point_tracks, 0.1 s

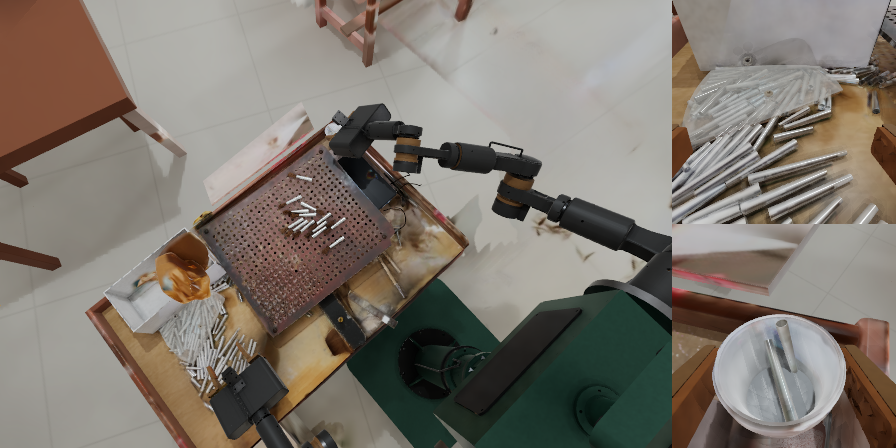R -1 -248 1053, -56 -19 80, 59 -78 23, 45. L -248 304 892, -62 -58 53, 76 -63 20, 72. Camera 1016, 0 -26 -96
0: (363.4, 130.7, 0.956)
1: (328.2, 139.6, 1.045)
2: (342.6, 121.8, 1.060)
10: (252.8, 402.9, 0.828)
11: (242.2, 345.1, 0.901)
12: (209.0, 373.5, 0.883)

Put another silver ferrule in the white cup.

0: (370.2, 137.5, 0.967)
1: (331.8, 140.3, 1.046)
2: (344.7, 124.3, 1.059)
10: (252.6, 402.5, 0.827)
11: (242.0, 344.7, 0.900)
12: (208.8, 373.1, 0.882)
